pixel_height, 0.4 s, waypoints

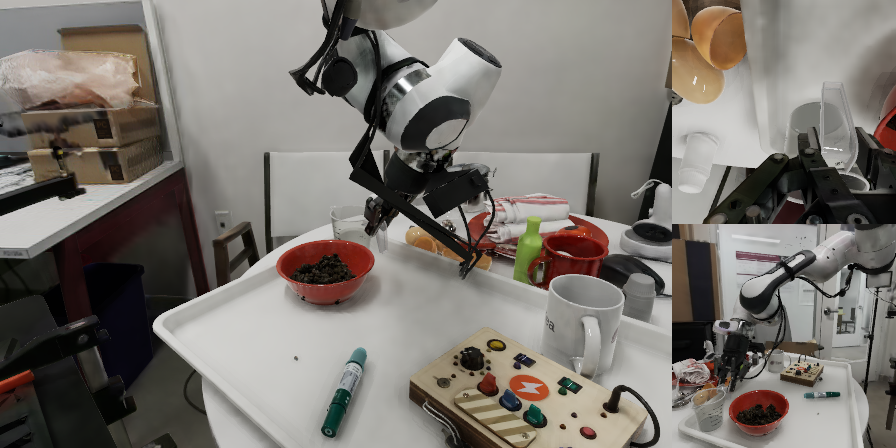R 56 321 732, -38 85 36, -69 0 -72, 27. Camera 405, -2 39 92, 100 5 0

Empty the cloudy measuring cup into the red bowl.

R379230079498499498473
